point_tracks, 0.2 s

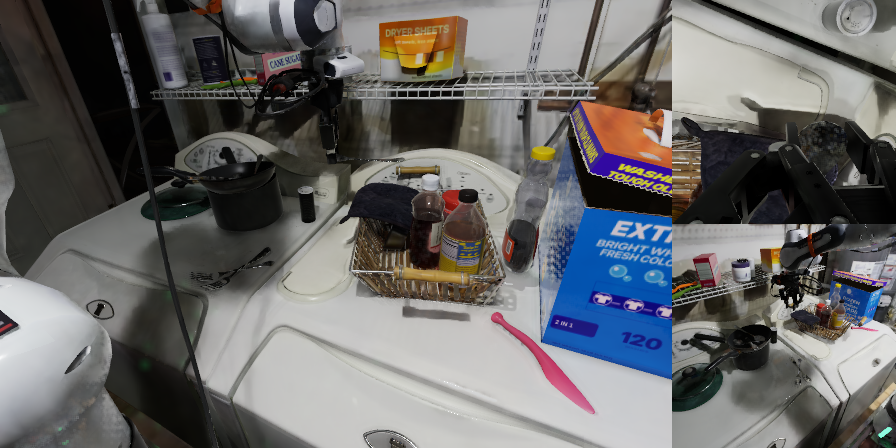R -8 -155 773, 8 85 51, 8 -52 85, 36. Camera 452, -7 -86 -51
0: (327.6, 100.1, 0.711)
1: (331.4, 159.9, 0.749)
2: (333.7, 151.3, 0.796)

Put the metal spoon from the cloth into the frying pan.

0: (327.0, 97.8, 0.709)
1: (331.3, 155.1, 0.761)
2: (332.1, 152.1, 0.779)
